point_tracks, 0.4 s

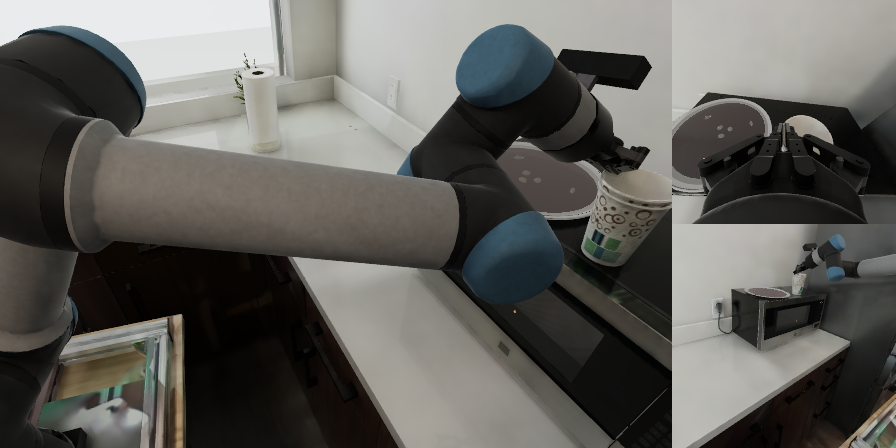R 376 -84 531, 78 23 58, 45 43 -78, 5. Camera 705, 0 -78 -62
0: (573.6, 130.2, 0.462)
1: (602.8, 159.6, 0.541)
2: (621.0, 165.2, 0.522)

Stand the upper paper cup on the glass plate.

0: (587.4, 105.7, 0.440)
1: (615.9, 140.3, 0.519)
2: (635.1, 145.2, 0.500)
